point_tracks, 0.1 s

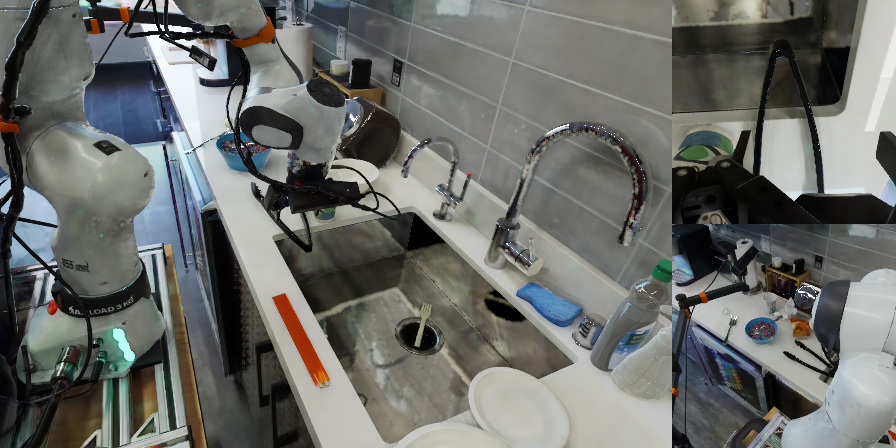R -91 -19 988, -21 59 78, -92 14 -36, 89. Camera 798, 6 -82 -57
0: (304.4, 180.3, 0.895)
1: (318.5, 212.7, 1.008)
2: (272.9, 219.1, 0.969)

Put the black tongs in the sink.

0: (306.1, 182.2, 0.906)
1: (320.3, 212.7, 1.020)
2: (275.8, 221.1, 0.980)
